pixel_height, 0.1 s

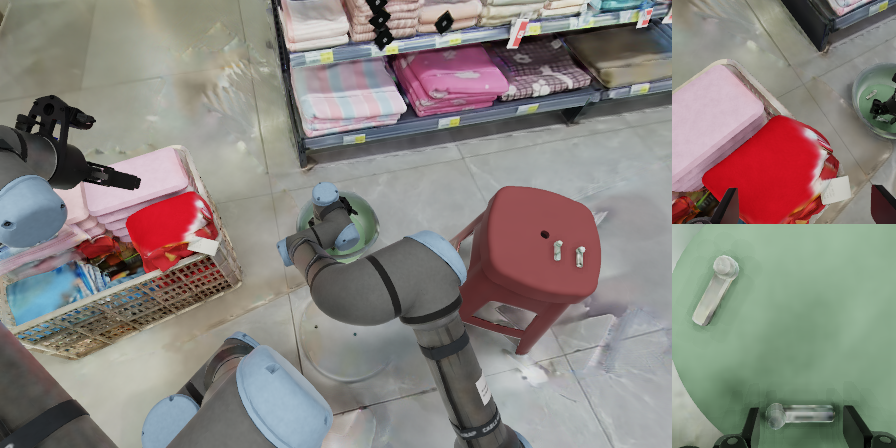R -31 1145 574, 0 100 0, 80 0 -60, 59. L -422 567 423, 14 88 46, 96 0 -28, 87. Camera 1171, 0 87 49, 100 0 0

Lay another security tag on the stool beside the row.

R328243019500500500499
